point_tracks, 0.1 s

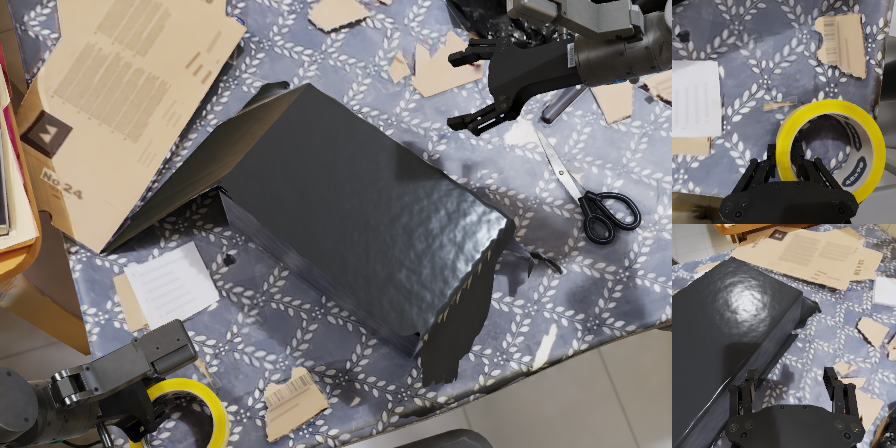R 136 -148 898, -82 14 56, 7 -94 33, 72. L -197 191 911, 38 11 92, 45 85 -29, 19. Camera 959, 0 -32 -95
0: (564.1, 63.8, 0.831)
1: (458.1, 128.0, 0.883)
2: (459.4, 54.4, 0.914)
10: (90.6, 404.0, 0.801)
11: (167.9, 409.8, 0.905)
12: (154.4, 378.0, 0.917)

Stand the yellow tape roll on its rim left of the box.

0: (563.8, 64.1, 0.831)
1: (457.8, 128.5, 0.884)
2: (459.2, 54.6, 0.914)
10: (90.8, 403.7, 0.801)
11: (164.6, 401.7, 0.909)
12: (157.8, 385.6, 0.914)
